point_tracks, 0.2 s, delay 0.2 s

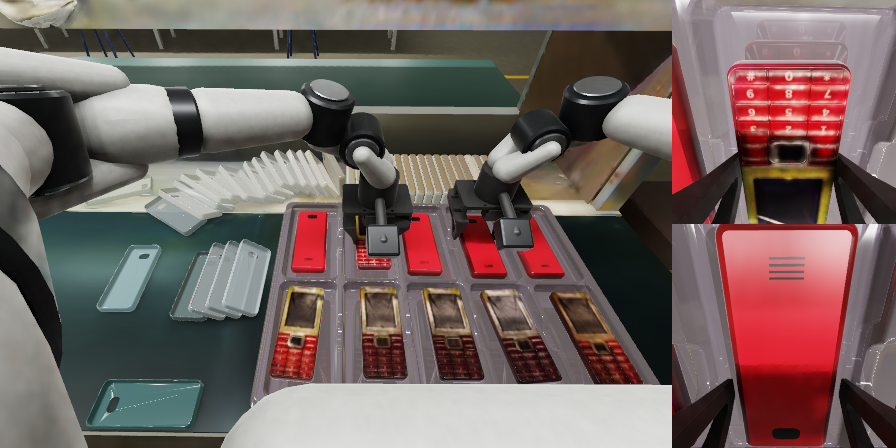R 242 15 575, 0 70 71, -100 -1 1, 67. L 61 22 564, 0 69 72, -100 0 0, 55. Base. Camera 500, 0 -70 -72
0: (499.7, 177.4, 0.490)
1: (500.7, 233.1, 0.575)
2: (450.4, 232.6, 0.576)
10: (378.7, 182.0, 0.477)
11: (349.9, 237.2, 0.564)
12: (394.1, 237.1, 0.564)
base: (0.000, 0.000, 0.000)

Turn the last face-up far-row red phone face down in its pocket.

0: (499.4, 176.0, 0.489)
1: (500.1, 232.3, 0.574)
2: (449.4, 231.4, 0.575)
10: (379.4, 180.7, 0.474)
11: (353.6, 236.6, 0.560)
12: (391.6, 236.5, 0.561)
